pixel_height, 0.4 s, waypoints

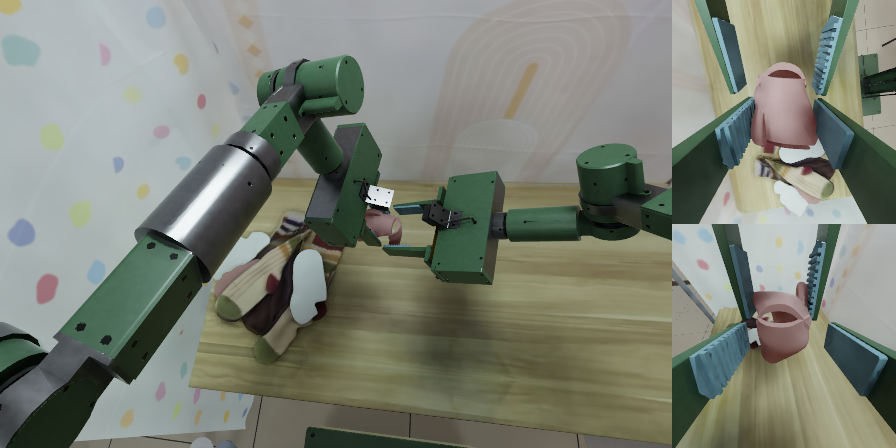R 32 585 271, -83 49 24, 28 1 96, 67. L -3 573 276, 33 94 -10, -28 0 -96, 49. Camera 817, -10 89 44, 99 12 0

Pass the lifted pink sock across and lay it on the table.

R399230232500500500488 L376225244500500500496
